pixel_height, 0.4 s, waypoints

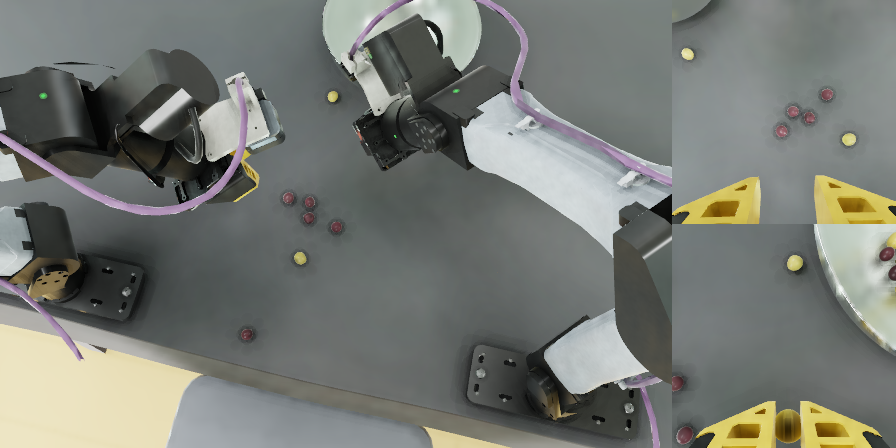R 57 761 405, -26 88 39, 83 0 56, 8. L -99 709 332, 57 80 21, 33 1 -94, 23. Camera 858, 0 94 35, 100 0 0

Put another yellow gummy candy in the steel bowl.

R401055131487520493495 L259278105498551508501
